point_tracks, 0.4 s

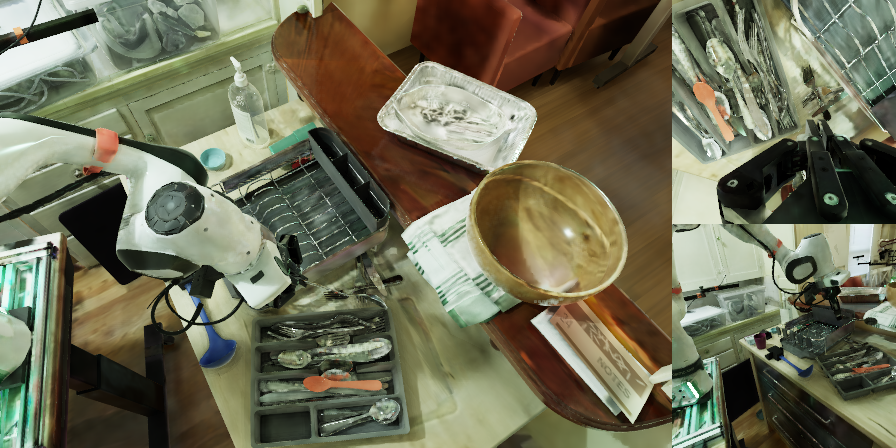R -67 105 788, 34 36 87, 20 -93 31, 4. Camera 960, 1 -50 -86
0: (268.1, 262.6, 0.684)
1: (298.0, 287.3, 0.784)
2: (301.0, 274.6, 0.792)

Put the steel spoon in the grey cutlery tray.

0: (256.9, 300.5, 0.696)
1: (293.1, 322.4, 0.790)
2: (293.2, 311.8, 0.799)
